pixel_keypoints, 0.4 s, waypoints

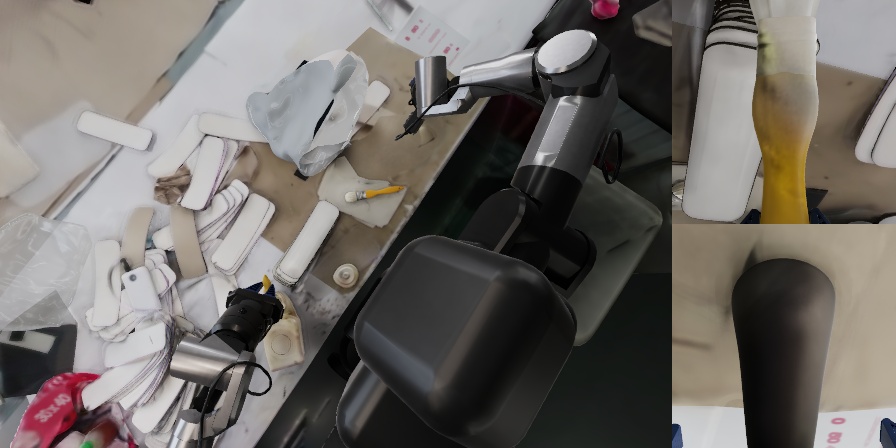R 284 -373 985, 28 -28 92, -84 -54 9, 76. L -167 149 812, 10 -26 96, -97 -26 3, 18. Camera 1037, 0 -16 -99

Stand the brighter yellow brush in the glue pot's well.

R596305500611323500582298500 L418631524431592520440596521
